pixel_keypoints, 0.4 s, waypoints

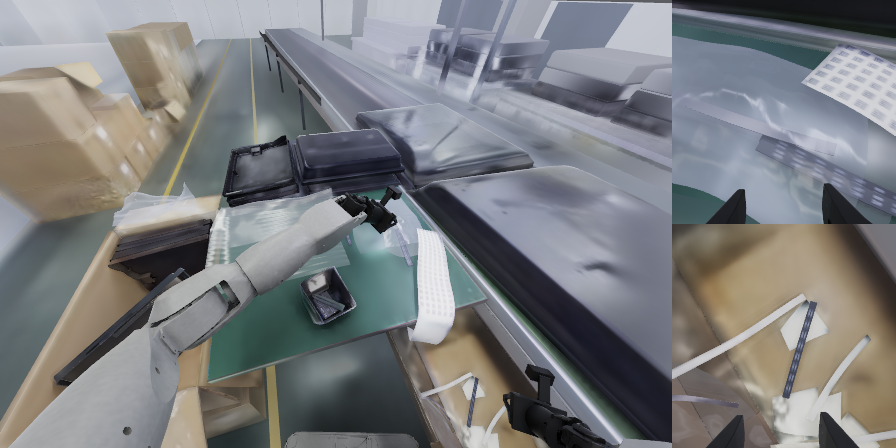R 454 451 570, 14 29 95, 96 20 -20, 34. L 188 -14 772, 69 14 71, 50 61 -61, 35. Base. Camera 659, 0 -70 -72

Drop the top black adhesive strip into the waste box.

done
